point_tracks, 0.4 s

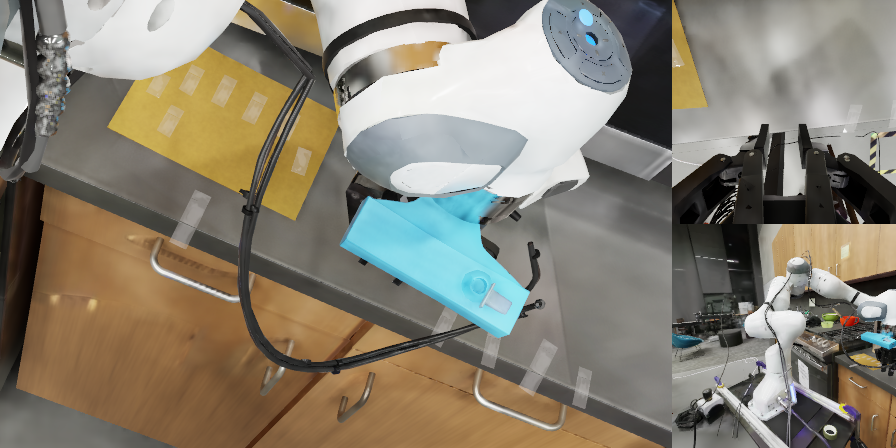R 46 30 940, -31 41 86, 85 51 7, 30. Camera 1008, 30 -41 -86
0: (443.1, 199.6, 0.838)
1: (363.7, 244.2, 0.939)
2: (412.6, 273.6, 0.942)

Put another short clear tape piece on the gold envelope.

0: (498.2, 243.2, 0.843)
1: (415.0, 283.2, 0.944)
2: (463.7, 312.5, 0.947)
